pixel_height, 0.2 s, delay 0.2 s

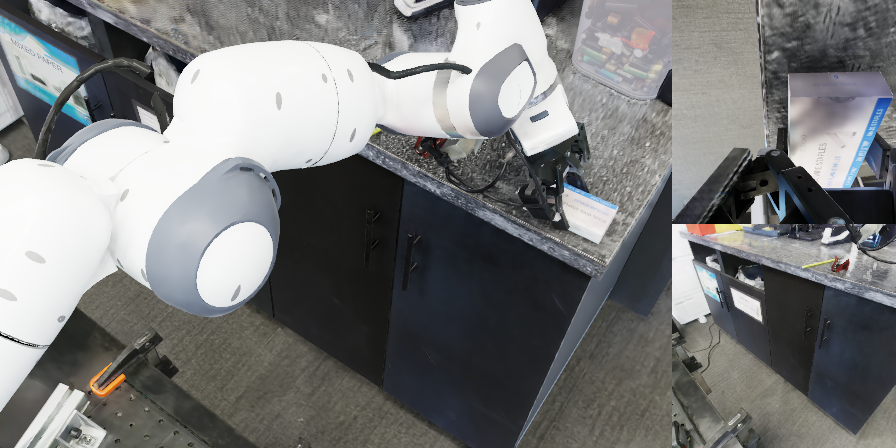R 318 802 667, 44 88 -17, 56 -12 82, 55. Camera 822, 0 78 62, 100 0 0

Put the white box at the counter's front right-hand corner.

R569209019500500501460
